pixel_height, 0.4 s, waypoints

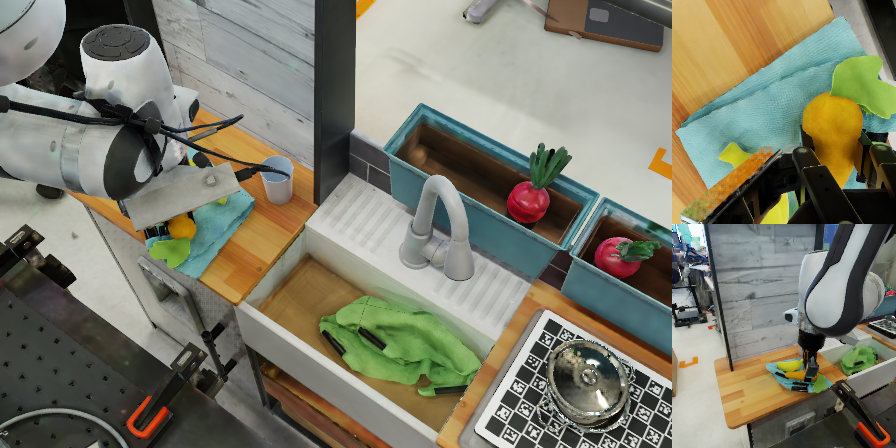R -228 842 527, -1 100 -1, -89 -1 -46, 28. Camera 876, 0 85 53, 100 0 0

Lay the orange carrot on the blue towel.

R181221031501499499473
